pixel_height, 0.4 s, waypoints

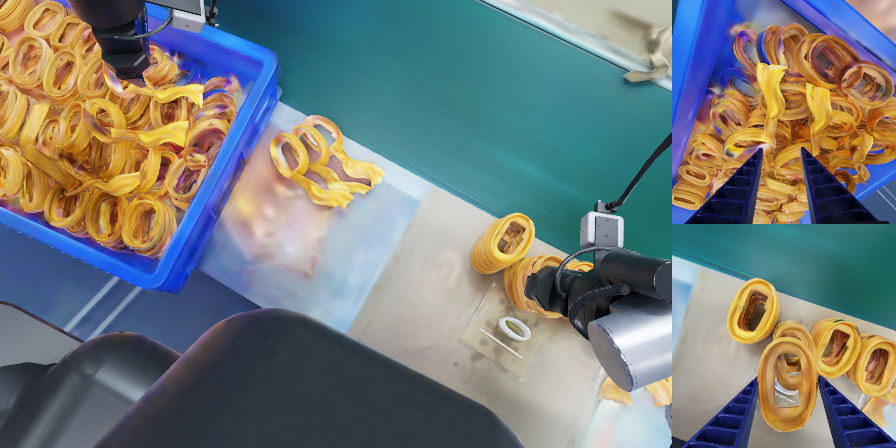R 317 721 93, 6 94 34, 98 0 -18, 60. L -290 663 405, -7 100 -1, 15 0 -99, 40. Camera 870, 0 97 25, 100 0 0

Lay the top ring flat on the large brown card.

R548285149501498500459 L142071205500502500501
